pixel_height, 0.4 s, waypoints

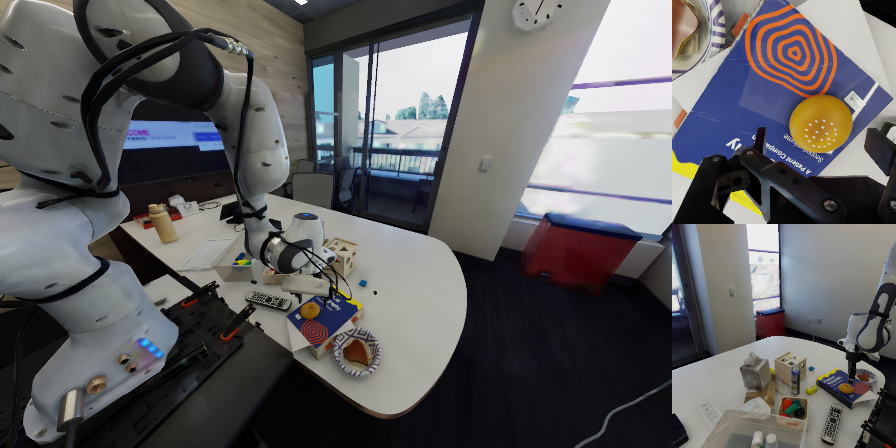R -87 552 481, 0 100 0, -99 0 13, 87. Camera 660, 0 44 90, 100 1 0

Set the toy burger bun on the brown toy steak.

R308298122500507499501
